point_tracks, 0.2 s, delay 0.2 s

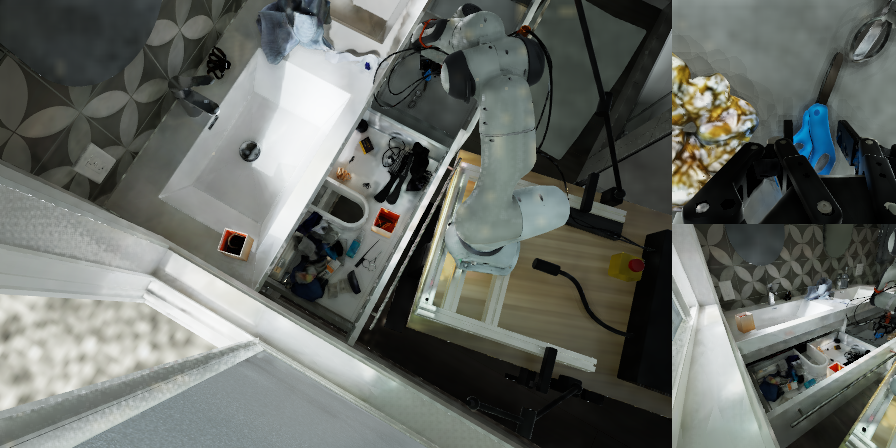R 344 -554 1593, -16 19 97, -99 -2 -16, 44. Camera 1194, 0 -21 -98
0: (442.6, 54.8, 1.477)
1: (438.0, 73.8, 1.598)
2: (421.4, 72.6, 1.588)

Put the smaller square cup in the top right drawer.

0: (449.1, 36.9, 1.368)
1: (451.7, 58.2, 1.492)
2: (421.4, 59.5, 1.478)
